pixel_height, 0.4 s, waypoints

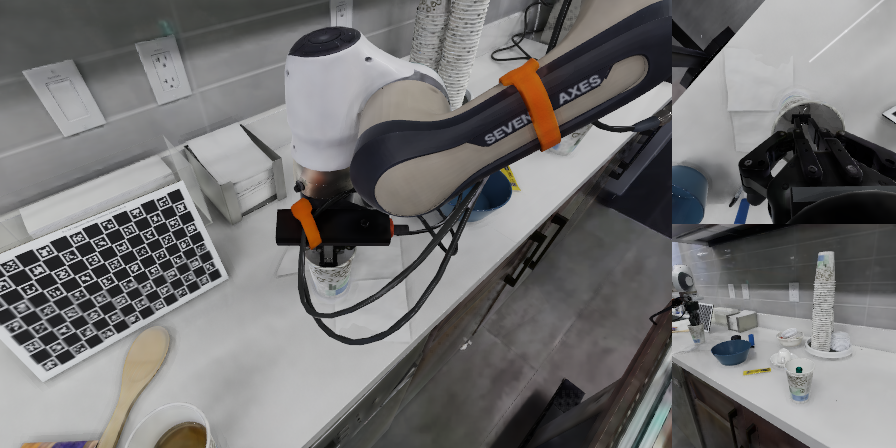R -9 472 365, 0 100 1, -100 0 -2, 17. Camera 556, 1 73 68, 100 -1 0

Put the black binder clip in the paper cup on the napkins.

R328256084500500500514
